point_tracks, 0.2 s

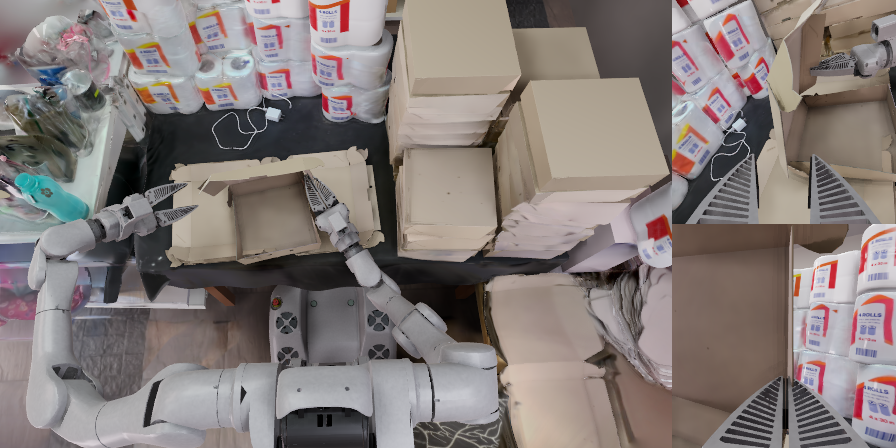R -81 -135 1342, -52 -84 16, 86 -52 5, 2. L -400 -72 1220, 61 -35 71, 44 90 6, 55. Camera 1359, -1 -36 -93
0: (329.6, 212.2, 1.322)
1: (305.6, 180.0, 1.341)
2: (311.9, 176.3, 1.342)
10: (146.4, 212.0, 1.135)
11: (193.5, 209.9, 1.222)
12: (180.7, 184.7, 1.217)

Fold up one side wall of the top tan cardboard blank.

0: (329.2, 212.4, 1.322)
1: (305.2, 180.2, 1.341)
2: (311.0, 176.7, 1.342)
10: (152.3, 203.8, 1.133)
11: (200.0, 200.9, 1.216)
12: (185.0, 176.9, 1.218)
